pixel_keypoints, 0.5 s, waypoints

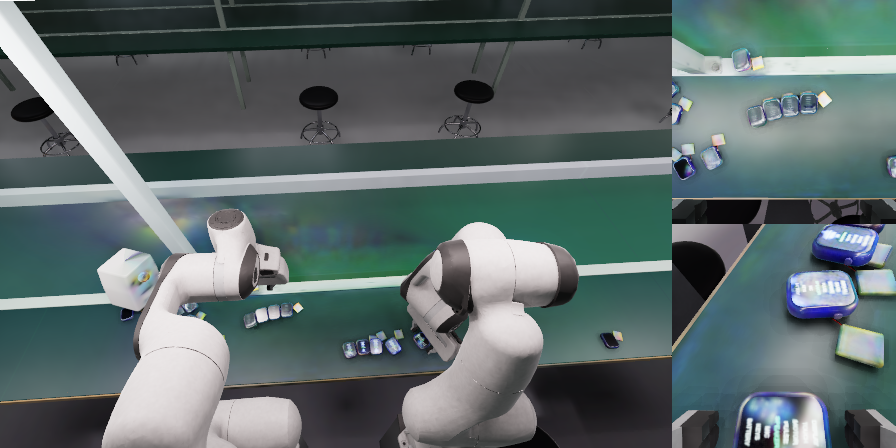R 279 373 1090, -33 74 59, -47 -67 58, 67. L -221 166 888, -1 63 78, 100 -3 4, 78. Camera 1107, -1 -63 -78

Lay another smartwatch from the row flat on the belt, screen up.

R604642502595692502577654506
